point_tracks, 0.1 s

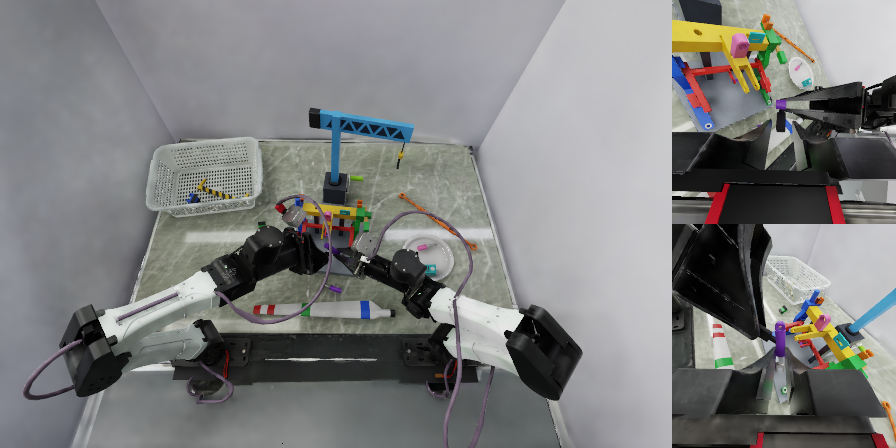R 7 75 855, -88 -38 29, 46 -85 26, 14. L -37 80 827, 72 -26 65, 69 14 -71, 35. Camera 952, 2 -50 -86
0: (381.1, 272.8, 0.820)
1: (335.6, 258.9, 0.850)
2: (341.6, 247.4, 0.859)
10: (281.8, 272.6, 0.750)
11: (328.7, 258.1, 0.808)
12: (314.3, 253.6, 0.847)

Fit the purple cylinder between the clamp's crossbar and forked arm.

0: (381.1, 272.8, 0.820)
1: (336.9, 256.5, 0.852)
2: (340.4, 249.8, 0.857)
10: (282.8, 272.2, 0.752)
11: (329.5, 257.8, 0.810)
12: (315.1, 252.9, 0.849)
